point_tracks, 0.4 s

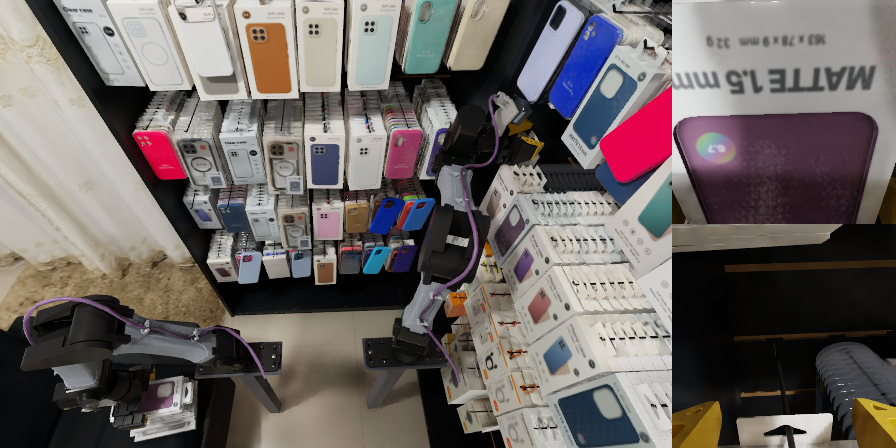R 447 -202 755, 100 -6 -6, 1 81 -58, 63. L -514 473 898, 3 61 79, -15 -78 61, 92. Camera 1192, 2 -60 -80
0: (478.4, 139.4, 0.763)
1: (526.0, 123.8, 0.779)
2: (539.1, 147.6, 0.731)
10: (122.2, 388.9, 0.803)
11: (150.1, 376.6, 0.932)
12: (142.1, 422.0, 0.865)

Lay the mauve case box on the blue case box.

0: (479.2, 140.5, 0.768)
1: (526.1, 125.0, 0.786)
2: (539.6, 148.7, 0.736)
10: (118.8, 387.6, 0.792)
11: (146.1, 375.5, 0.921)
12: (137.4, 421.9, 0.852)
